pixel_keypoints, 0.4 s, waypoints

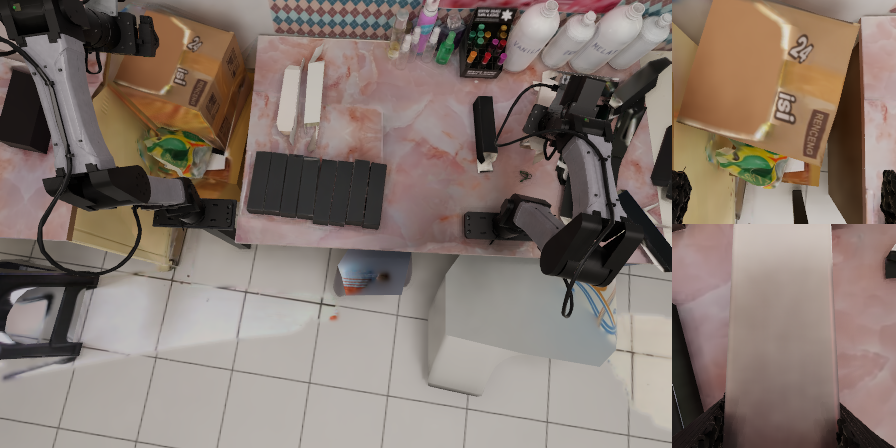R 500 -250 936, 19 -32 93, 94 33 -8, 42. L -400 -360 743, 1 -32 95, 100 6 1, 94. Camera 987, 0 -19 -98

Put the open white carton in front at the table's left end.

R719356501691344500712354501 L259210500
